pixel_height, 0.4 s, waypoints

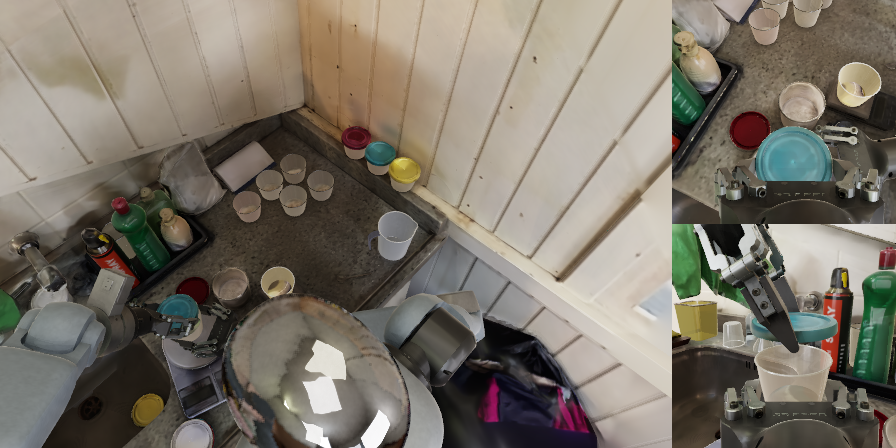R -322 892 337, -95 21 24, 25 0 97, 67. L -309 829 336, 18 87 46, 93 0 -37, 81. Camera 1200, 0 83 55, 100 0 0

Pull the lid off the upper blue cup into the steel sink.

R184328284500500500459 L159329362499484500459
